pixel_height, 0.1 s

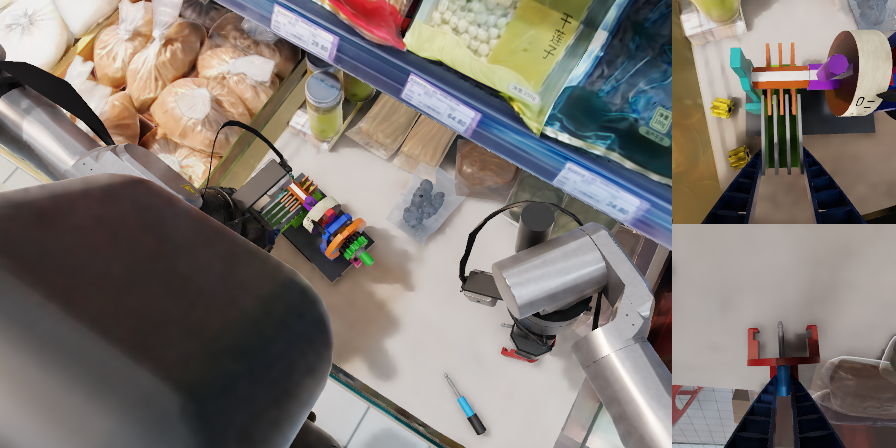R 309 810 110, 23 97 -10, 41 0 91, 11. L -113 804 279, 35 87 34, 70 -1 -72, 36. Camera 886, 0 94 33, 100 0 0

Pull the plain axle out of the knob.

R547331086500500500489 L274218081500500500464
